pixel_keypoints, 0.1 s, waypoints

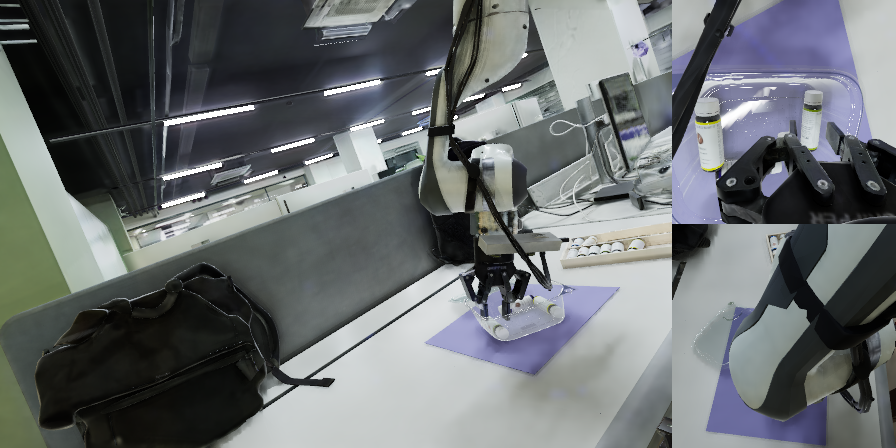R 333 190 693, 6 100 6, -100 6 2, 36. Camera 372, -36 -93 -5

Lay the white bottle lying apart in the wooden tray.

R656556503669639504646641503
